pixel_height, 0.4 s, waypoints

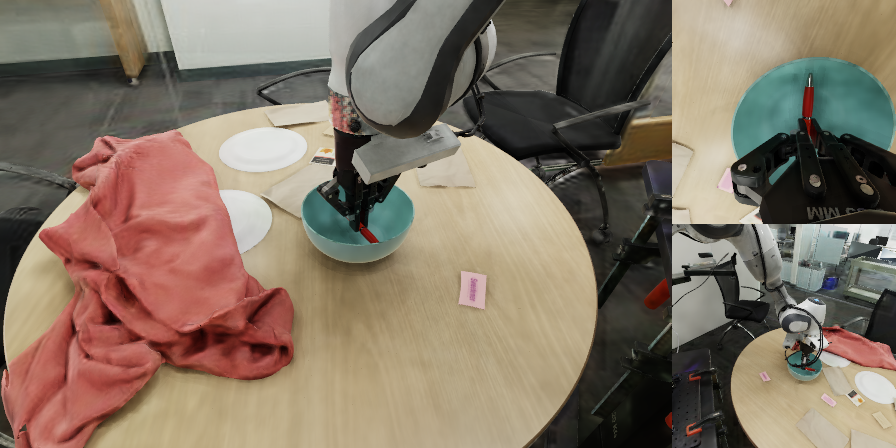R 31 404 476, 0 100 -1, -87 0 -50, 11. Camera 447, -1 65 76, 100 1 0

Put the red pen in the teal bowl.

R359221043499500501523
